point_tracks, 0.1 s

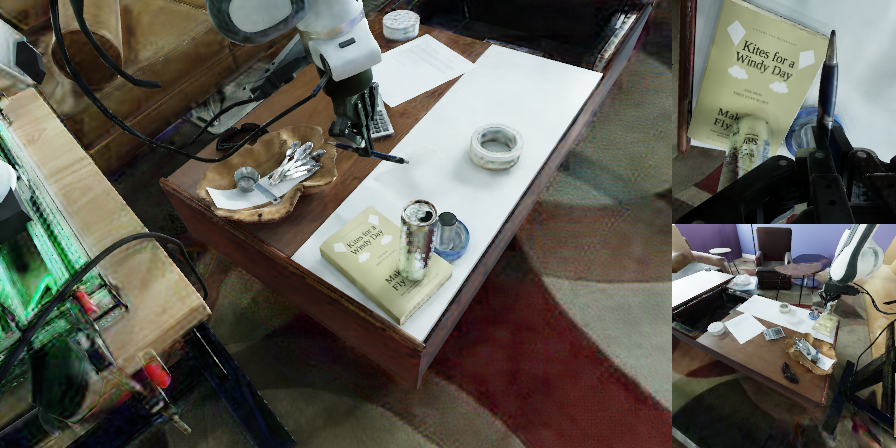R 47 -124 717, 25 65 71, 43 -74 52, 8. Camera 716, -10 -61 -79
0: (347.3, 81.6, 0.631)
1: (361.4, 152.8, 0.710)
2: (368.2, 141.8, 0.724)

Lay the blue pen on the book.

0: (339.6, 70.9, 0.544)
1: (356.0, 152.3, 0.624)
2: (363.5, 143.6, 0.634)
